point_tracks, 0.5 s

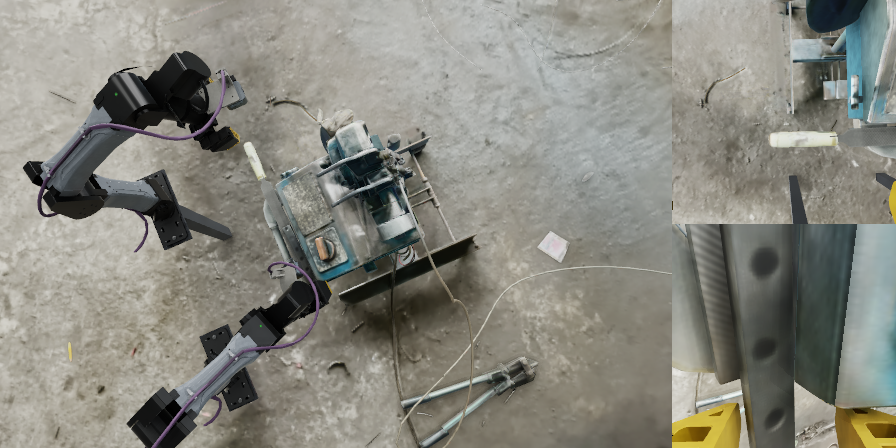R -44 170 1151, 50 -21 84, 72 -43 -54, 39. L -235 -229 964, 44 -8 90, 40 91 -11, 93. Camera 1962, 0 -12 -99
0: (290.8, 308.9, 1.050)
1: (310.4, 295.4, 1.167)
2: (326.9, 287.2, 1.135)
10: (183.4, 107.2, 0.856)
11: (235.1, 139.4, 0.958)
12: (215.2, 92.3, 0.970)

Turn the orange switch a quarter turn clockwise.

0: (281.1, 314.2, 1.020)
1: (300.7, 300.6, 1.139)
2: (318.0, 291.8, 1.108)
10: (183.3, 107.3, 0.856)
11: (235.1, 139.4, 0.958)
12: (215.2, 92.3, 0.970)
